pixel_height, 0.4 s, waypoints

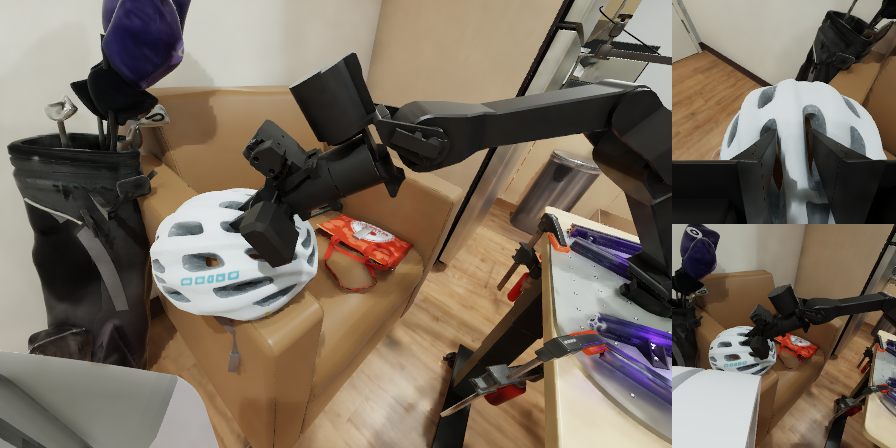R -95 214 290, -81 58 9, 6 -7 100, 29. Camera 343, 8 58 81, 99 -14 0

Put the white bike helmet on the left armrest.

R243216129500500499501
